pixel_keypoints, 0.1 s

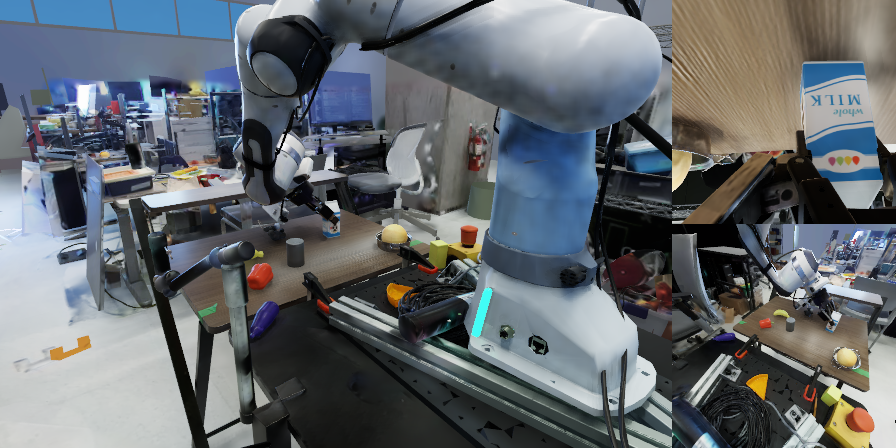R -15 -17 1117, 64 54 55, -46 -31 83, 37. Camera 416, 0 -94 -34

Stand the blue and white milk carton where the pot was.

R467456498496494510493489487
